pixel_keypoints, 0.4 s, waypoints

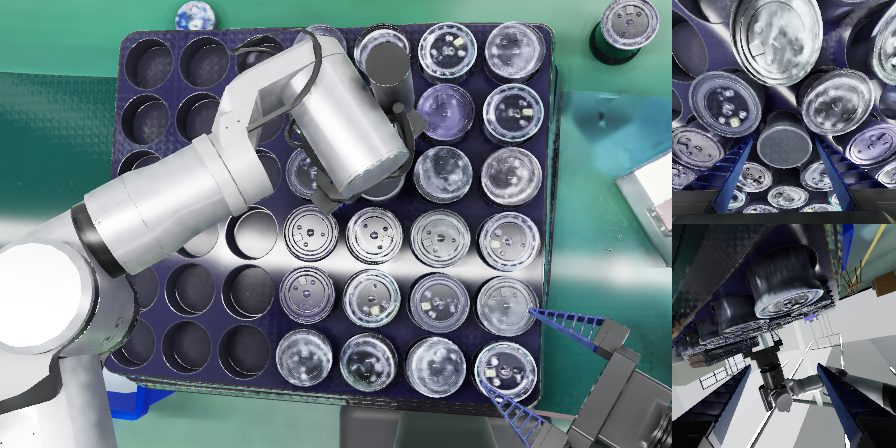R 191 137 658, -77 -43 48, -59 77 -25, 96. L 50 -65 778, 15 6 99, 74 -67 -7, 92. Camera 901, -16 -7 -98

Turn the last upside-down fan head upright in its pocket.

R786786500704623501647760499 L531401500562394502518453498
